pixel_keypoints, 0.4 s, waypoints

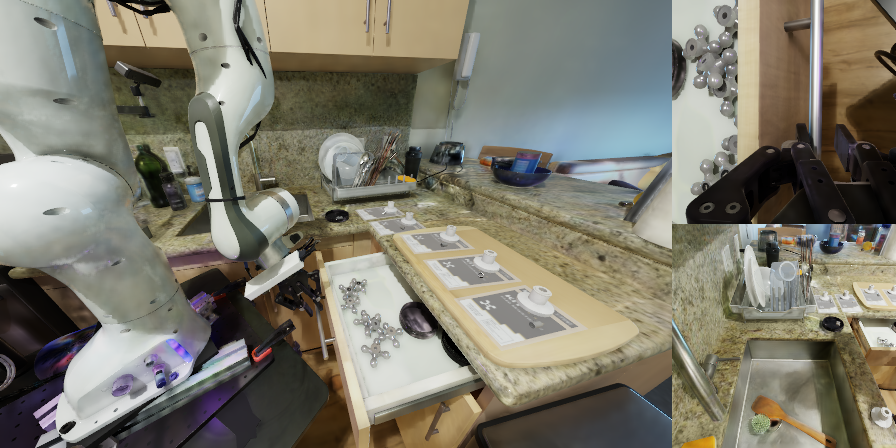R -57 226 536, 53 82 22, -84 53 5, 24. Camera 534, -2 -89 -46

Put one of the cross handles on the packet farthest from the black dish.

R450550476484598474466612477
